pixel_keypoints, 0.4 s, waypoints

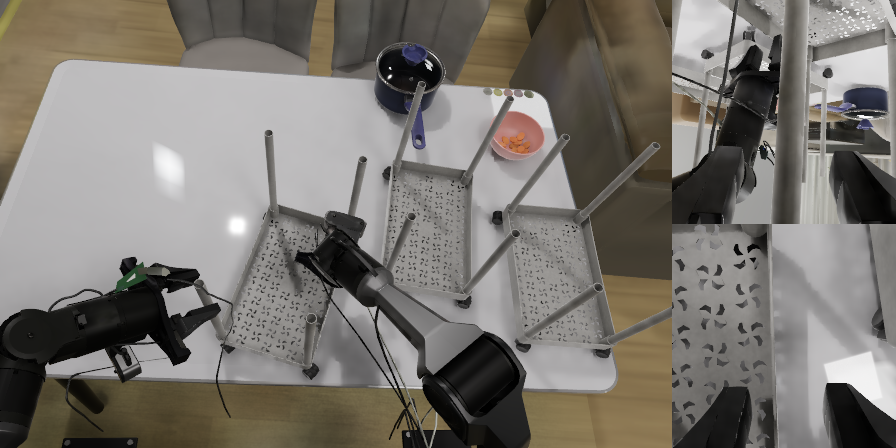R 9 94 906, 3 25 97, 96 27 -10, 33. L -189 98 678, 65 -13 75, -58 -73 37, 41. Camera 919, 8 -48 -88

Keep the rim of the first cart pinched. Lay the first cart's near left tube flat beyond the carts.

R501562525489577520515588521 L282636503357578500376626504
